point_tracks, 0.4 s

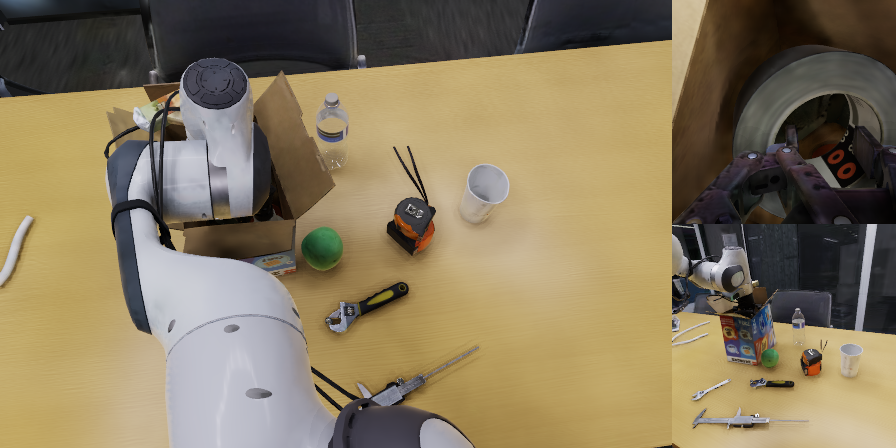R -201 -88 843, -21 19 96, 82 -50 27, 47. Camera 866, 0 -46 -89
0: (222.2, 152.7, 0.728)
1: (207.3, 184.1, 0.834)
2: (240.3, 166.3, 0.853)

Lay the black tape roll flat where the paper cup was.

0: (219.1, 146.0, 0.707)
1: (201.5, 182.3, 0.811)
2: (242.5, 158.3, 0.833)
